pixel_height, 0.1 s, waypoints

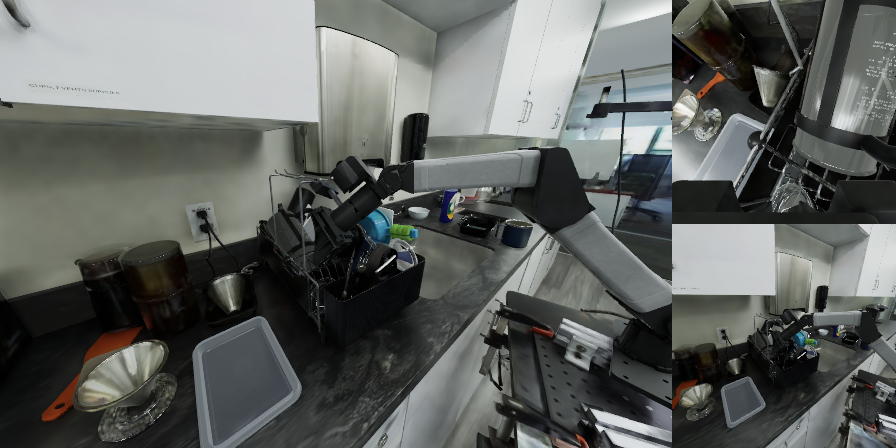R -39 250 430, -75 66 6, 39 37 84, 25. Camera 410, 0 35 94, 100 1 0

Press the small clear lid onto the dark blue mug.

R322272129512492491499
